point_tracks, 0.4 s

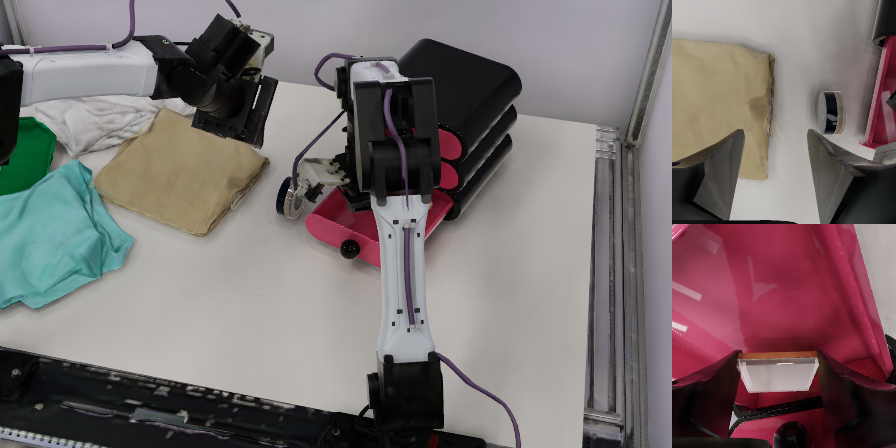R 77 -34 1483, 0 73 69, -41 -62 66, 68. L -142 -137 1440, 27 7 96, 91 29 -28, 55. Camera 1048, 0 -72 -70
0: (387.9, 141.6, 1.401)
1: (397.7, 219.5, 1.454)
2: (372.6, 185.2, 1.513)
10: (210.8, 119.5, 1.325)
11: (264.5, 140.2, 1.429)
12: (220.5, 127.1, 1.451)

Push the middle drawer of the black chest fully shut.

0: (390.2, 148.6, 1.410)
1: (401.4, 228.2, 1.458)
2: (373.5, 190.2, 1.524)
10: (210.8, 119.9, 1.325)
11: (264.2, 140.6, 1.430)
12: (220.6, 127.6, 1.451)
